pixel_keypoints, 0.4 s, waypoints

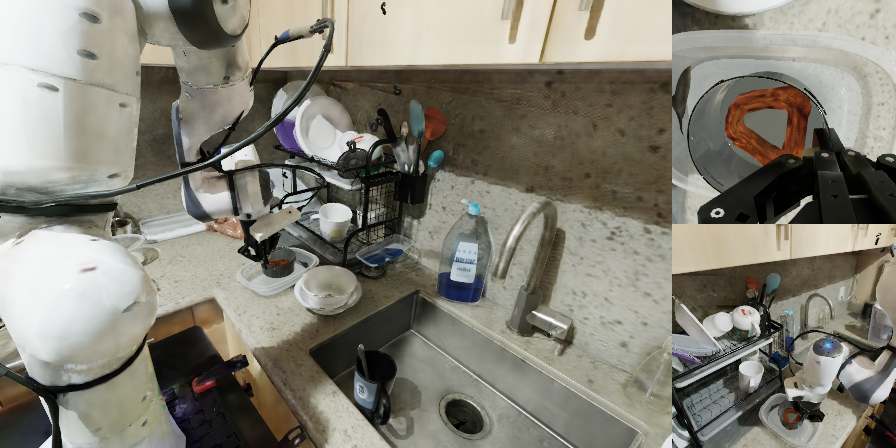R -200 114 913, 7 85 52, -66 43 -62, 3. Camera 562, 2 -91 -41

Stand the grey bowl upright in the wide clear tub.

R422521523433570518428574524
